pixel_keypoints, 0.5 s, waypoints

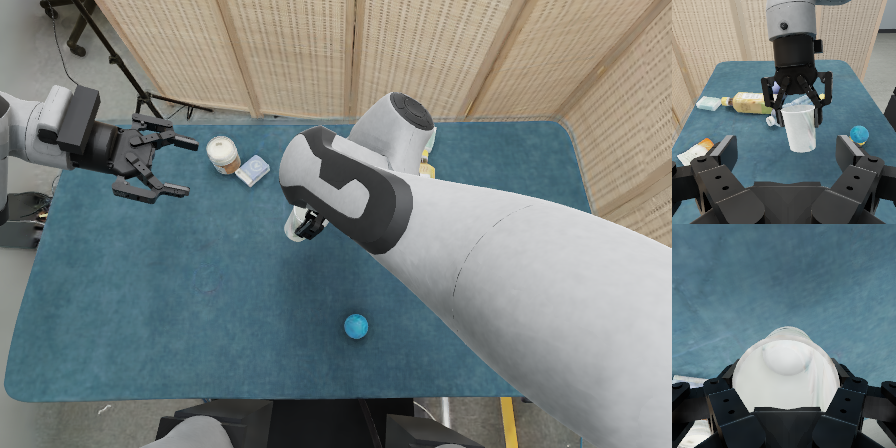R -57 -13 715, -47 40 79, -26 79 -56, 62. L -244 -93 599, 90 18 39, -3 93 -37, 78. Camera 843, 1 -37 -93

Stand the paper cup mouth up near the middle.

R475477580474486580466541597 L271388498348454500358380497
